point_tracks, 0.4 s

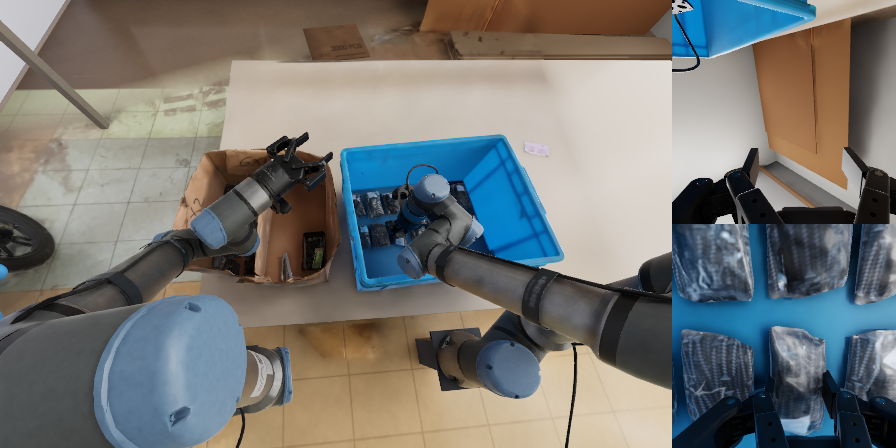R 228 30 880, -4 39 92, 99 -13 9, 41. L -40 -184 571, 69 -65 31, -72 -65 24, 75. Camera 831, 4 -39 -92
0: (409.3, 218.8, 0.769)
1: (390.7, 233.3, 0.877)
2: (406.9, 231.2, 0.883)
10: (279.9, 175.8, 0.534)
11: (305.0, 134.4, 0.583)
12: (333.3, 157.4, 0.560)

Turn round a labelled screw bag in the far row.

0: (411.4, 216.0, 0.750)
1: (397.7, 230.5, 0.860)
2: (403.3, 229.7, 0.862)
10: (280.0, 175.9, 0.534)
11: (305.1, 134.5, 0.583)
12: (333.2, 157.4, 0.560)
